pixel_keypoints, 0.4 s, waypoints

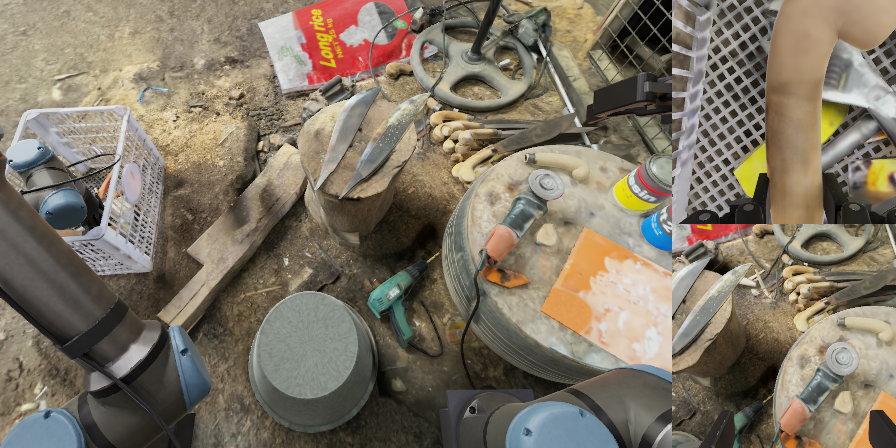R 351 -131 444, -1 -5 100, 100 1 1, 87. L -624 19 998, -5 50 86, -26 -84 48, 37. Camera 982, 1 -44 -90

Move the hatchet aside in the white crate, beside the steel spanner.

L249487496273518487273527504
